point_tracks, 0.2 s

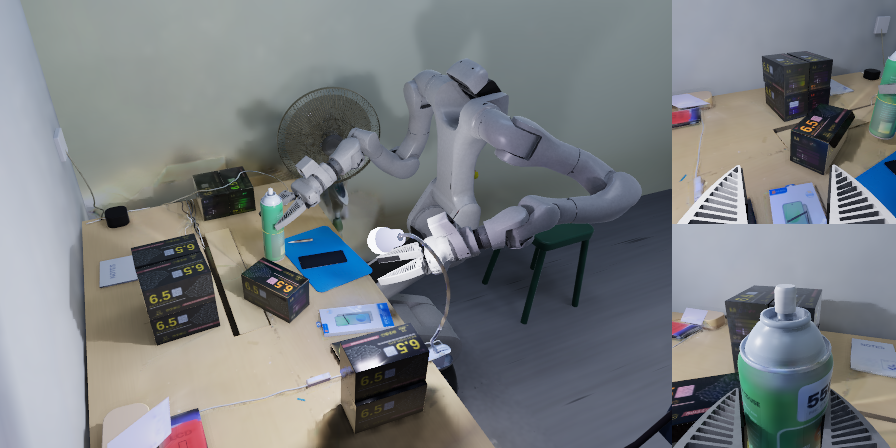R -194 -15 1583, -73 63 -28, -63 -45 64, 74. L 120 114 1337, -91 32 25, 3 -56 83, 75. Camera 1062, 0 -83 -56
0: (301.1, 194.4, 1.616)
1: (280.1, 226.1, 1.553)
2: (262.7, 212.3, 1.612)
10: (429.0, 254.5, 1.306)
11: (382.8, 257.7, 1.376)
12: (384.4, 281.5, 1.298)

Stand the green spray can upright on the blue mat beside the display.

0: (321.8, 195.1, 1.620)
1: (300.7, 225.6, 1.563)
2: (286.4, 215.7, 1.606)
10: (429.0, 254.5, 1.306)
11: (382.8, 257.6, 1.376)
12: (384.5, 281.7, 1.297)
